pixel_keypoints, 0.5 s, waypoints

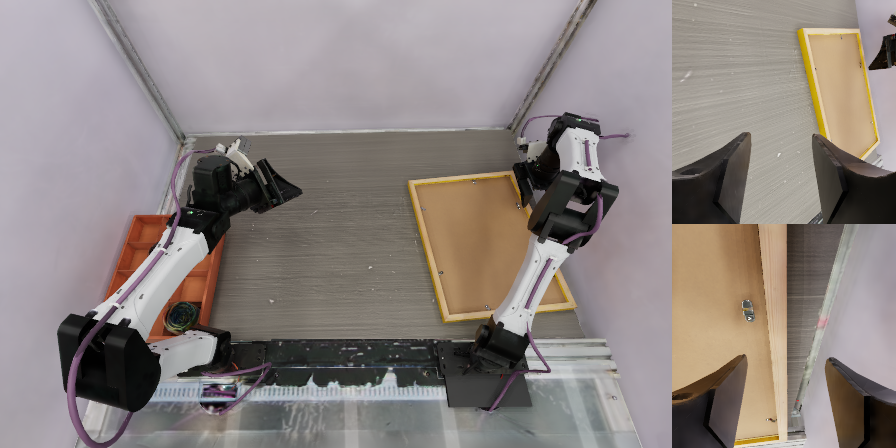R 565 -69 945, 14 43 89, 98 -16 -8, 59. L -108 -73 770, 60 -40 69, 67 -22 -71, 48. Camera 859, -2 -50 -87

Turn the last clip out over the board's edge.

R709419516676458513707452514 L413482500462447500445459500
